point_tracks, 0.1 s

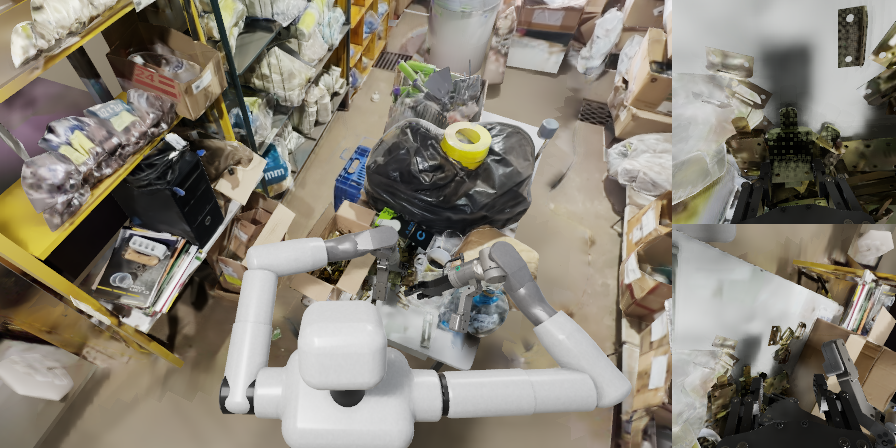R 226 203 1107, -63 41 66, -78 -28 -57, 48. L 198 157 1273, 26 43 86, -92 -16 36, 40. Camera 1185, -1 -56 -83
0: (449.0, 281.9, 1.027)
1: (422.3, 296.7, 1.126)
2: (406.6, 292.6, 1.087)
10: (390.9, 258.7, 1.169)
11: (387.1, 269.7, 1.284)
12: (404.7, 273.4, 1.262)

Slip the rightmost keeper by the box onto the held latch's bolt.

0: (448.9, 281.9, 1.027)
1: (422.3, 296.7, 1.126)
2: (406.6, 292.6, 1.087)
10: (392.4, 258.2, 1.152)
11: (394.5, 270.4, 1.260)
12: (400.5, 271.7, 1.252)
